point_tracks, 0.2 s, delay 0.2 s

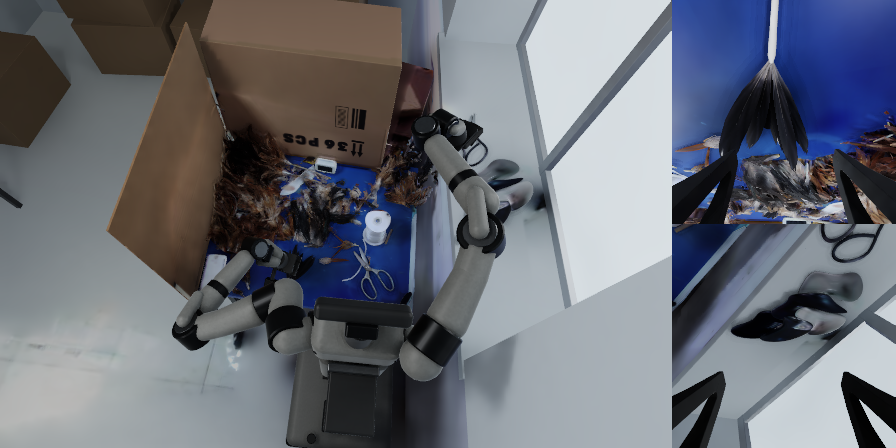R 345 -196 1098, 36 35 86, 68 -73 1, 89. L -176 143 1392, 13 25 96, -94 -27 20, 73. Camera 1392, 1 -46 -89
0: (454.3, 130.7, 0.994)
1: (445.3, 168.7, 1.097)
2: (471.7, 140.4, 1.099)
10: (277.5, 258.6, 1.277)
11: (274.8, 260.3, 1.401)
12: (298.7, 268.0, 1.383)

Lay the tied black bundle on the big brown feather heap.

0: (454.0, 128.9, 0.990)
1: (445.3, 167.0, 1.093)
2: (471.7, 138.5, 1.094)
10: (280.2, 260.3, 1.290)
11: (276.6, 261.3, 1.414)
12: (300.0, 270.2, 1.396)
